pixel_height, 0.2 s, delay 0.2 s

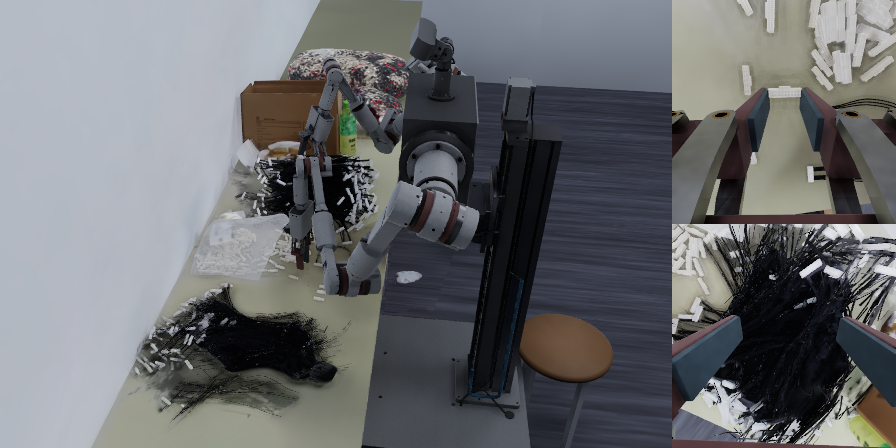R -95 1119 1991, -29 96 4, -50 -19 85, 78. L -97 1251 1635, 0 100 0, 39 1 92, 28. Camera 1288, 0 56 83, 100 0 0

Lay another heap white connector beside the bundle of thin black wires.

R307162168 L312262048500543500495
